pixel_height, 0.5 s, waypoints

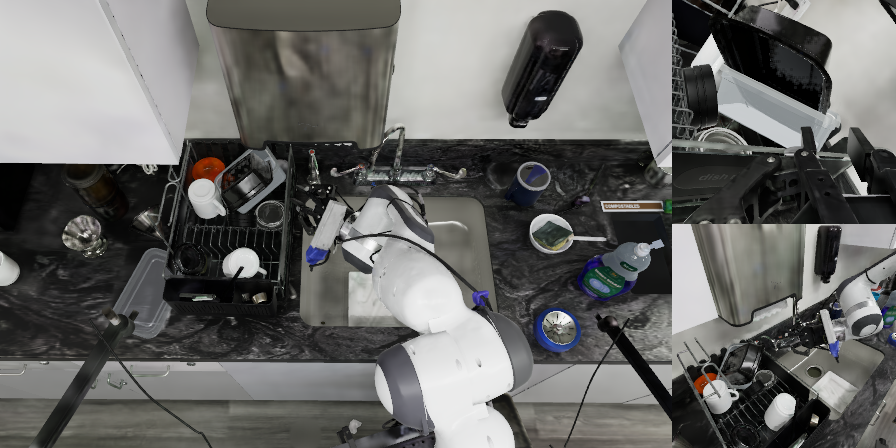R -94 1104 638, -74 21 64, 40 -63 67, 31. Camera 1330, 0 89 45, 100 0 0

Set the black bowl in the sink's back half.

R289189238509496503501
